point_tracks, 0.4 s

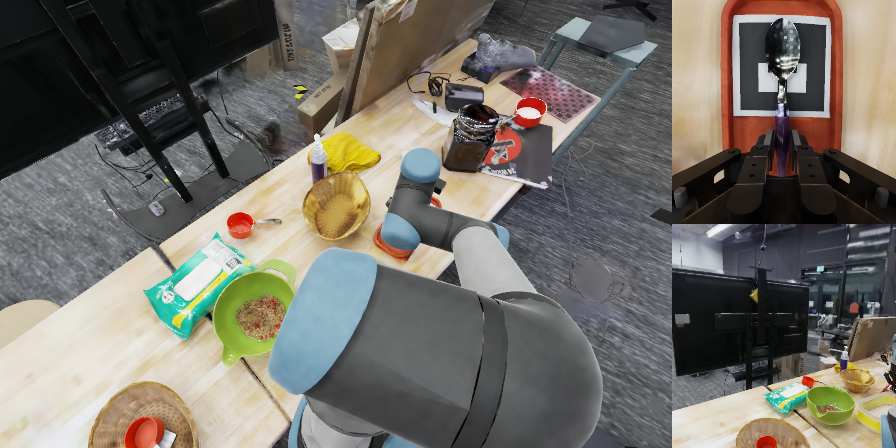R 195 -1 869, 10 40 91, 80 52 -31, 14. Camera 771, 0 -52 -86
0: (411.0, 204.0, 0.760)
1: (400.6, 220.5, 0.874)
2: (411.2, 226.8, 0.864)

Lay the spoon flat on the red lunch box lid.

0: (410.7, 205.0, 0.763)
1: (402.6, 222.5, 0.876)
2: (408.8, 226.2, 0.869)
